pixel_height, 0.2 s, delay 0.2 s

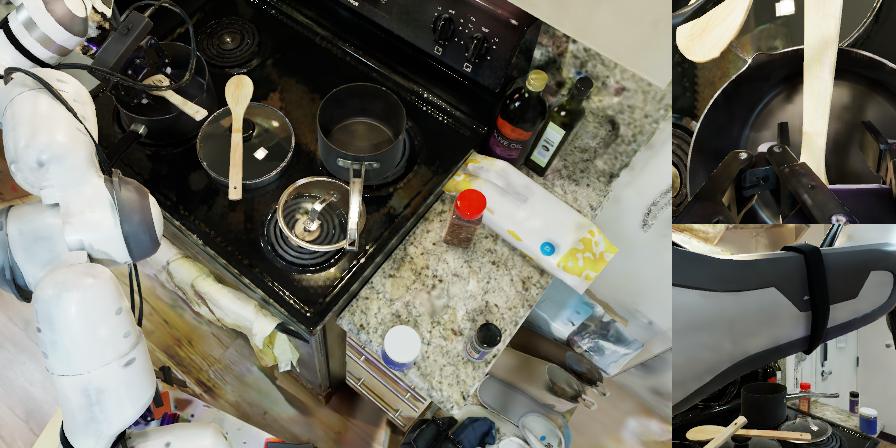R -365 910 761, 48 88 -1, -60 32 -73, 54. Camera 1003, -1 89 45, 100 1 0

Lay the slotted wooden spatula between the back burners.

R171097072502499501501
